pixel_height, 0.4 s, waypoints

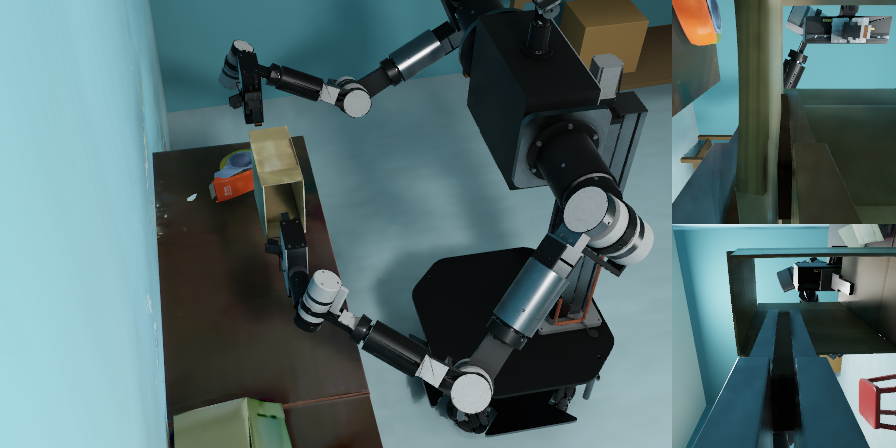R -177 1204 1595, 19 1 -98, 0 100 1, 0. L -109 1305 1378, -19 3 98, 0 -100 3, 2. Base. Camera 1516, 0 69 72, 100 0 0

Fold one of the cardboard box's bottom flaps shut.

R263112370500500500500 L285219211499500500498 B500500500
